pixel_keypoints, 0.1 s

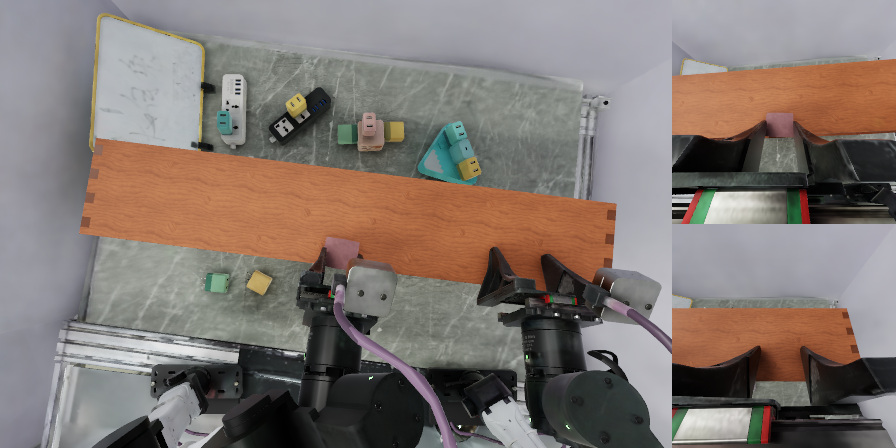R 241 43 466, 10 -91 41, 99 11 0, 66. L 7 44 461, 12 -87 48, 98 17 6, 44. Camera 853, 1 -7 -100

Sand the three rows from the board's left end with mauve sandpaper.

R691696540644554563712564551 L490703470521553459482546466
